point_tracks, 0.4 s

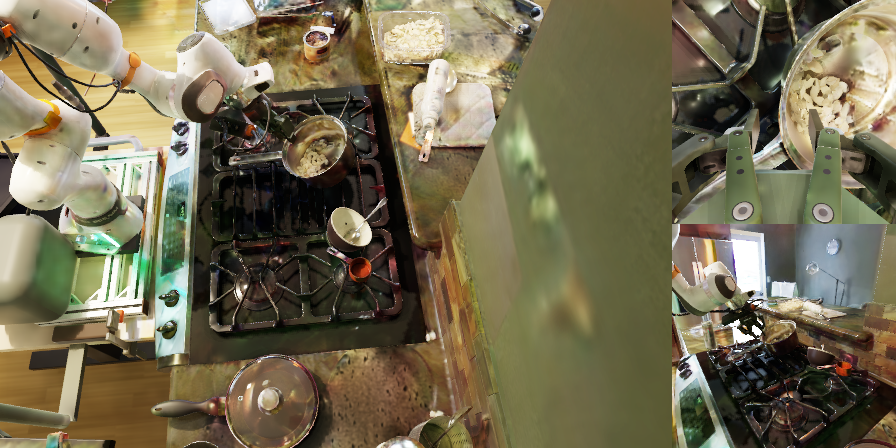R -128 -224 1216, 49 43 76, 72 28 -63, 43. Camera 1110, -1 -45 -89
0: (257.6, 108.6, 1.126)
1: (278.5, 135.2, 1.236)
2: (294.6, 139.3, 1.197)

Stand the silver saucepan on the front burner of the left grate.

0: (267.1, 115.6, 1.150)
1: (286.3, 140.8, 1.262)
2: (302.5, 145.3, 1.222)
